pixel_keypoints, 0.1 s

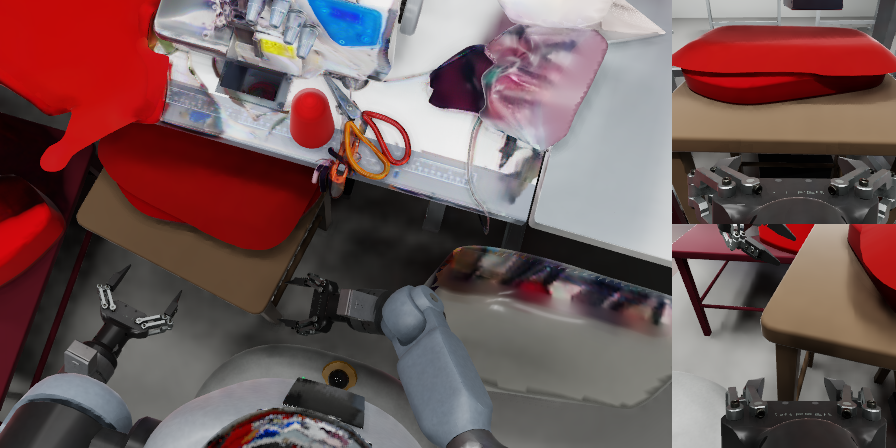R -95 144 1462, -74 -1 67, 18 -97 19, 66. L -325 97 1425, 39 -68 62, 90 44 -9, 103. Camera 1173, 0 -19 -98

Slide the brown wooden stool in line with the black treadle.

R497624500445648501454584500 L284654499350599500292557499
